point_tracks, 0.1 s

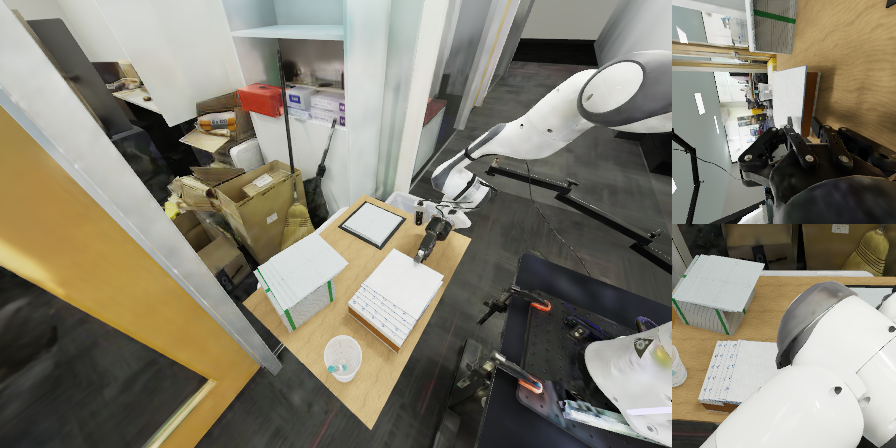R 271 125 769, -60 76 -24, 27 48 83, 40. Camera 753, -5 -71 -70
0: (435.3, 233.6, 0.798)
1: (417.7, 258.4, 0.744)
2: (417.3, 264.6, 0.794)

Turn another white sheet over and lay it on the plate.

0: (435.9, 233.2, 0.796)
1: (418.2, 258.0, 0.741)
2: (417.8, 264.2, 0.792)
